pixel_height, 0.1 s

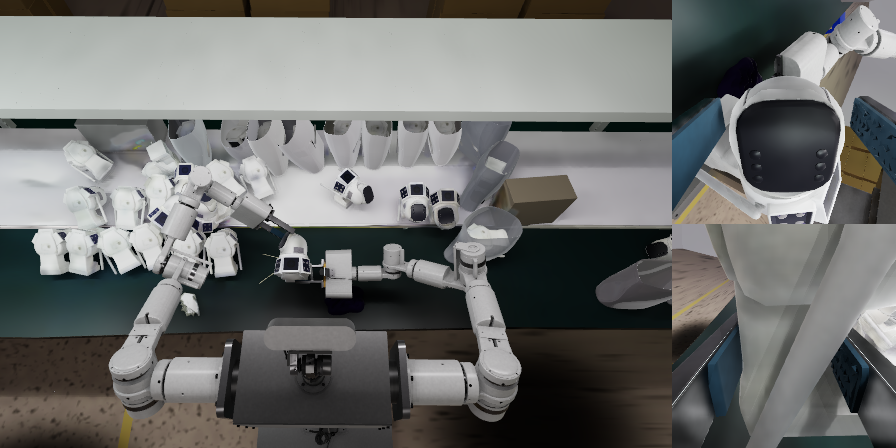R -123 1236 486, -100 7 1, 0 -23 97, 40. L -164 1135 592, 80 52 -30, 48 -86 -19, 73. Camera 1406, 0 88 48, 100 0 0

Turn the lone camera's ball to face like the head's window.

R299274169500500500469 L287234270500500500479
